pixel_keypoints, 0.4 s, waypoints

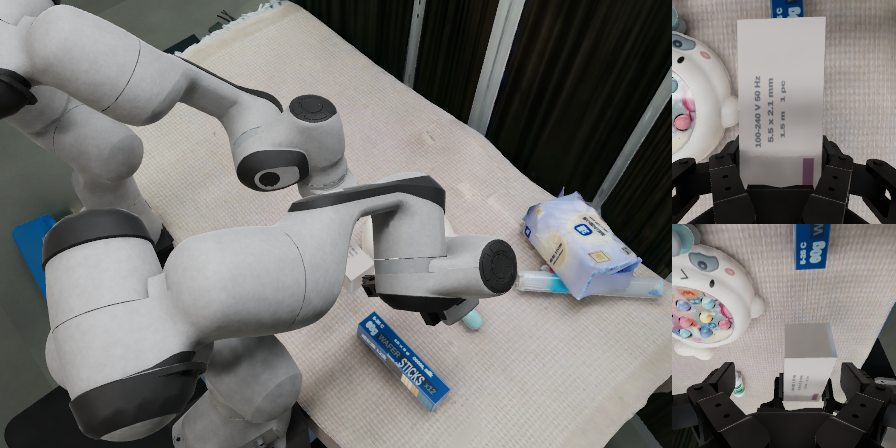R 90 76 1111, -36 7 93, -79 51 -34, 85. L -8 35 1206, 9 64 76, -80 50 -33, 55. Camera 1197, 0 -54 -84

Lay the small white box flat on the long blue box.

R584565499574541499528589500 L501467499498536505512522494
